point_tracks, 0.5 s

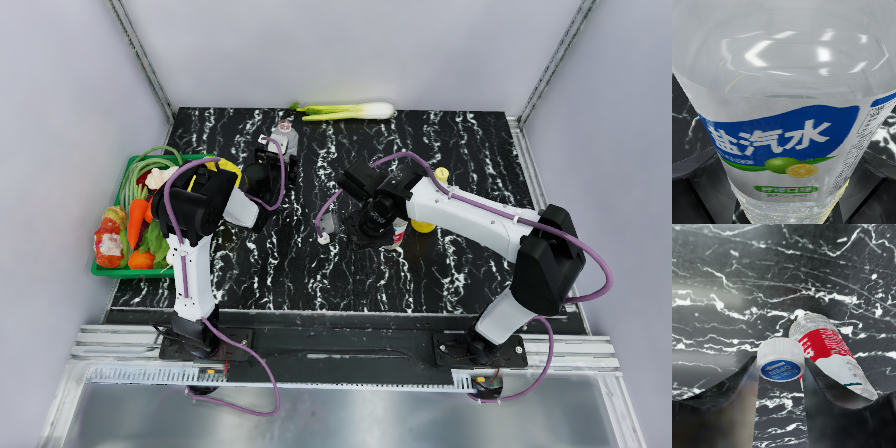R 84 36 851, -24 41 88, -21 -91 37, 29. L -143 -180 1038, 24 -78 58, 96 27 -3, 56. Camera 884, 0 -52 -85
0: (392.7, 217.1, 0.745)
1: (375.5, 249.6, 0.842)
2: (370.2, 229.9, 0.860)
10: (269.7, 190.7, 0.968)
11: (297.6, 163.0, 1.037)
12: (271.4, 155.8, 1.039)

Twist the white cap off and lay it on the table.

0: (398.7, 244.1, 0.773)
1: (386.8, 268.7, 0.875)
2: (386.8, 260.7, 0.884)
10: (271.9, 193.3, 0.995)
11: (287.3, 159.4, 1.054)
12: (275.0, 158.1, 1.056)
